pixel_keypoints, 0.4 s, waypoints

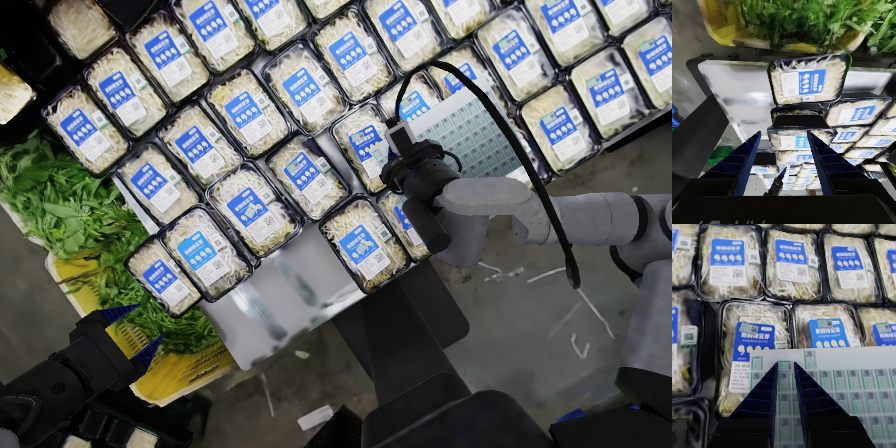R 127 -164 718, -24 -61 76, 84 -52 -15, 24. L -353 185 639, 23 -28 93, -57 -81 -10, 70. Camera 828, 0 12 -99

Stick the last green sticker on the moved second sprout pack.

R587427478554391480569377482 L254711500298621501326673500
